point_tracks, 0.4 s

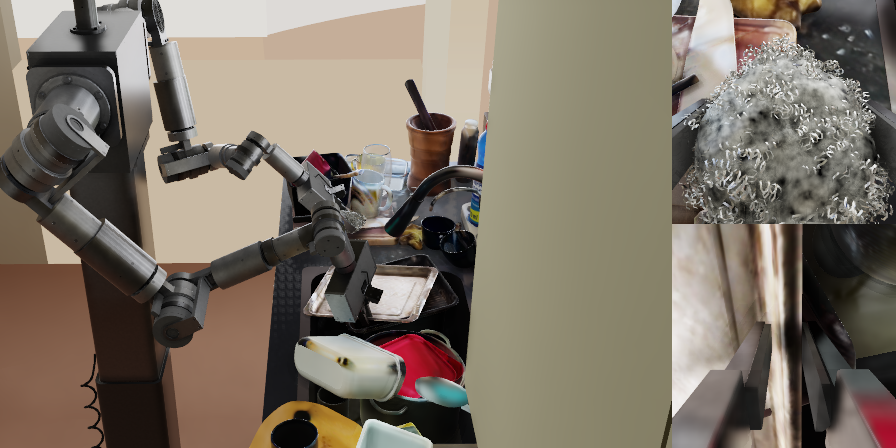R 63 196 1896, 27 72 64, -32 70 -64, 14. L 29 -9 2169, 69 60 42, 10 49 -87, 67. Camera 1131, 0 -87 -49
0: (350.8, 278.4, 1.819)
1: (368.3, 310.9, 1.907)
2: (363.5, 323.1, 1.885)
10: (313.5, 189.6, 2.119)
11: (350.4, 228.9, 2.131)
12: (346.2, 211.5, 2.206)

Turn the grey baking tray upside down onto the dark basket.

0: (350.9, 278.4, 1.819)
1: (368.0, 311.5, 1.906)
2: (363.7, 322.6, 1.886)
10: (312.4, 188.7, 2.115)
11: (349.6, 227.6, 2.128)
12: (345.9, 210.9, 2.200)
